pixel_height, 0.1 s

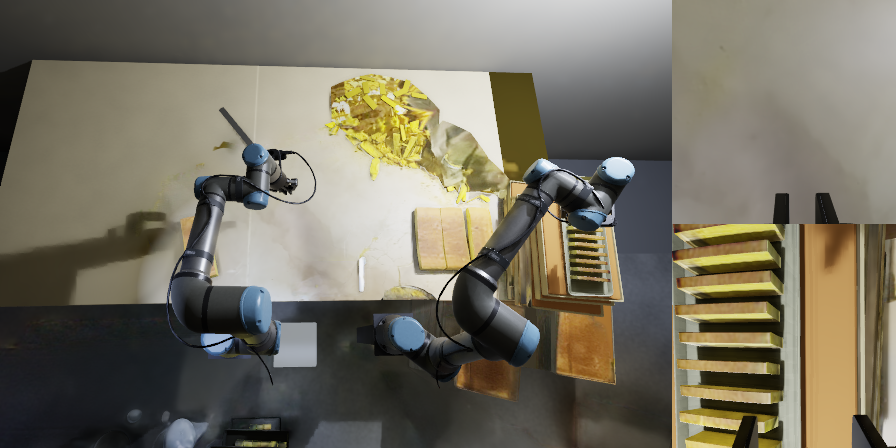R 851 1131 364, 29 95 -14, -95 30 7, 53. L -107 1362 532, 28 96 1, 96 -28 1, 17. Camera 1566, 5 96 28, 100 -6 0

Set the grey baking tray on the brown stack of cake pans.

R580216462494502501534 L288191204500500500499
